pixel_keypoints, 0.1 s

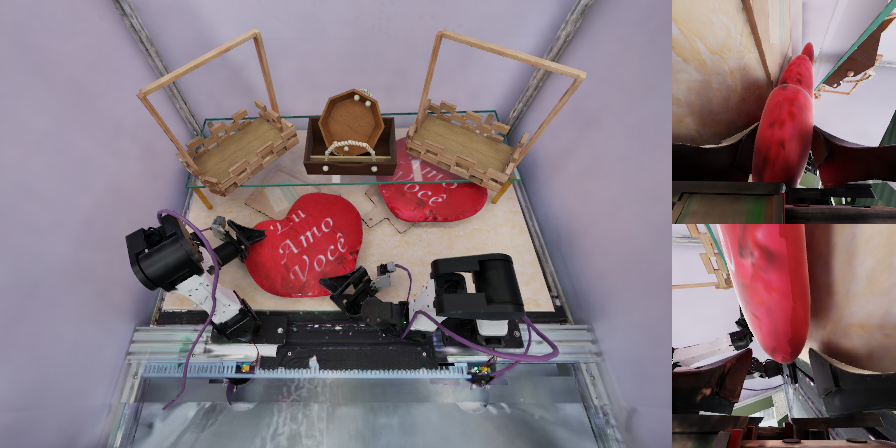R -14 178 819, -63 -45 63, 28 63 72, 88. L -210 49 901, 71 -49 51, 13 -61 -78, 73. Camera 863, -4 -48 -88

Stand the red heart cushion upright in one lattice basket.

R539624514498574506511603513 L395559503431518522431533486
